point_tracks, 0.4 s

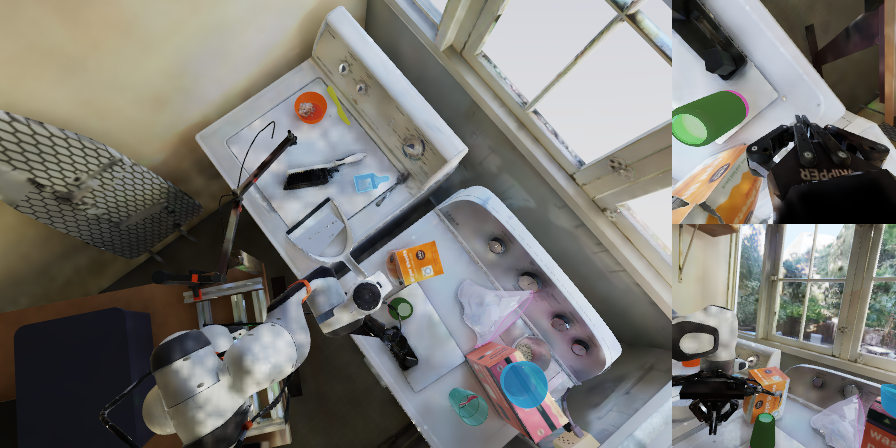R 72 245 1255, 0 21 98, -99 -14 3, 4. Camera 1345, 1 -20 -98
0: (360.4, 298.7, 1.138)
1: (361.8, 300.0, 1.255)
2: (354.3, 298.9, 1.256)

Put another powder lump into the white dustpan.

0: (349.9, 278.4, 1.114)
1: (351.4, 281.6, 1.231)
2: (345.4, 279.9, 1.232)
